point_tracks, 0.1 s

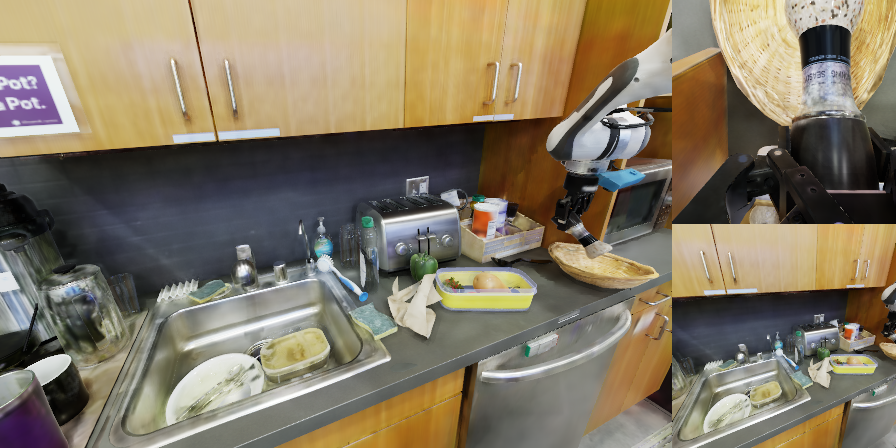R 713 4 830, 8 90 42, -90 24 -35, 54. Camera 485, -6 -94 -34
0: (579.4, 187.8, 0.779)
1: (574.8, 222.3, 0.843)
2: (560.2, 228.2, 0.817)

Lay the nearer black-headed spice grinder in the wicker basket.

0: (580.5, 192.8, 0.789)
1: (584.0, 230.4, 0.820)
2: (578.8, 233.5, 0.805)
